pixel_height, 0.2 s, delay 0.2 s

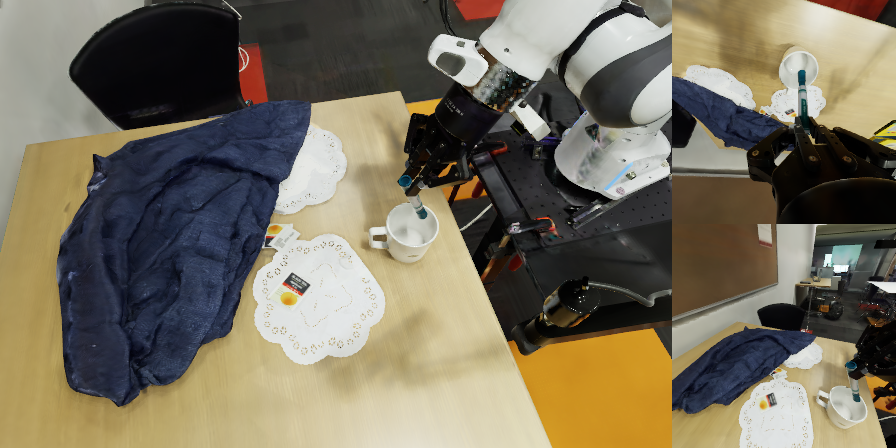R 116 510 390, -42 89 -18, 39 -1 -92, 19. Camera 731, 0 85 53, 100 0 0

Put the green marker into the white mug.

R404204164500500501481
